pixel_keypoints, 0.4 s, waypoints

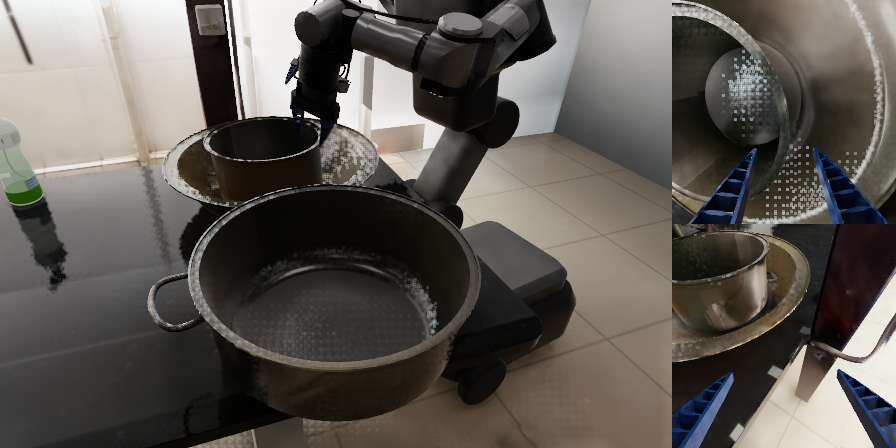R -121 -460 1476, -51 83 -22, -79 -35 51, 101. L -61 -208 1072, -14 67 73, 83 48 -28, 56. Camera 613, 1 -84 -54

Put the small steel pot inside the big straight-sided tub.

L480312509486386510463368508
